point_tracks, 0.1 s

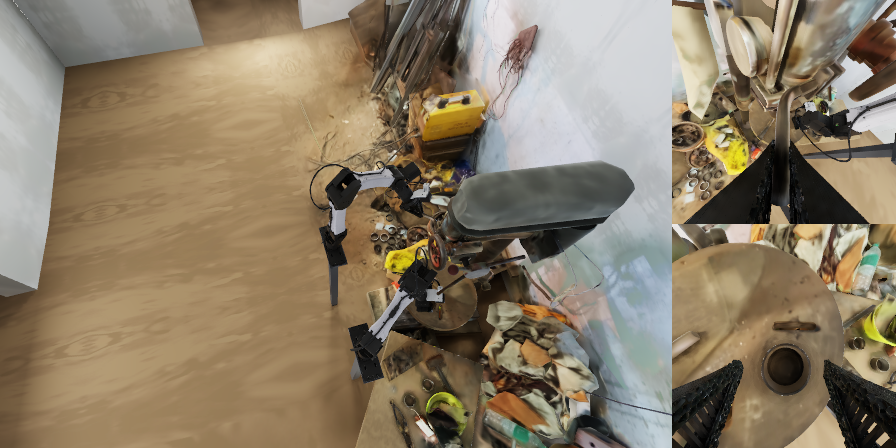R 446 370 1567, 60 49 63, -16 85 -50, 88. L 358 -41 1400, 62 75 24, -47 59 -65, 13. Camera 1599, 0 -50 -87
0: (419.0, 292.9, 1.491)
1: (430.3, 291.2, 1.594)
2: (429.9, 313.2, 1.540)
10: (404.5, 192.5, 1.371)
11: (419.3, 216.7, 1.389)
12: (421.7, 212.2, 1.411)

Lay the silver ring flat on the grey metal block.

0: (418.4, 293.8, 1.498)
1: (429.7, 292.2, 1.601)
2: (429.2, 313.9, 1.546)
10: (404.9, 191.6, 1.365)
11: (420.5, 215.2, 1.383)
12: (422.9, 211.4, 1.399)
